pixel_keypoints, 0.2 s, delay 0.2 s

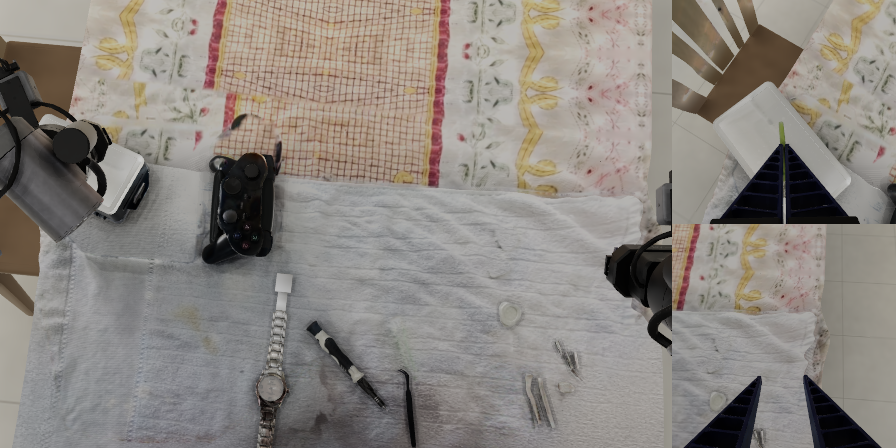R 366 34 991, 0 -28 96, 100 1 0, 43. L -355 -101 1087, -21 -24 95, 89 -44 8, 4. Camera 1104, 0 -29 -96

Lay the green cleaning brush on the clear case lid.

R837593500770541500826542500 L227412502244384502230394502
